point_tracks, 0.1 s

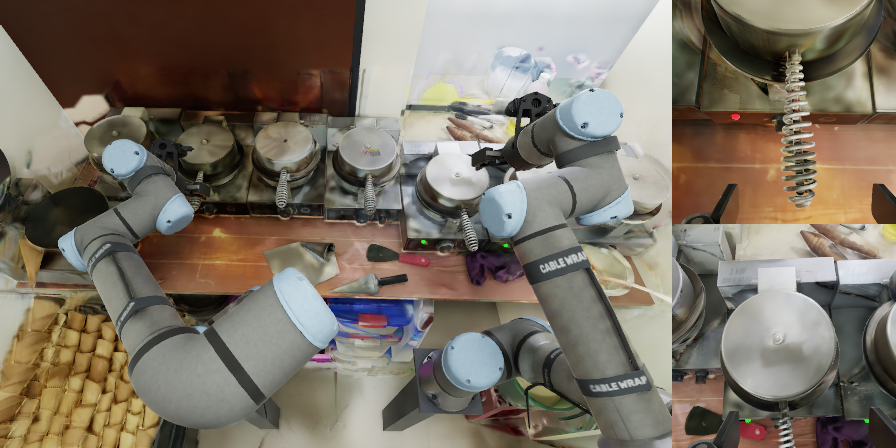R 368 -131 820, 0 9 100, 100 3 0, 88. L -404 -76 981, 0 16 99, 100 2 0, 88. Camera 1018, 2 -57 -82
0: (523.5, 151.8, 0.700)
1: (472.6, 166.2, 0.820)
2: (519.5, 167.7, 0.820)
10: (169.1, 184.6, 0.862)
11: (208.7, 196.7, 0.981)
12: (169.5, 196.0, 0.981)

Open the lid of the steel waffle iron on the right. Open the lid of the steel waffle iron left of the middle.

10: (172.2, 189.1, 0.877)
11: (210.8, 200.8, 0.995)
12: (172.2, 200.0, 0.995)
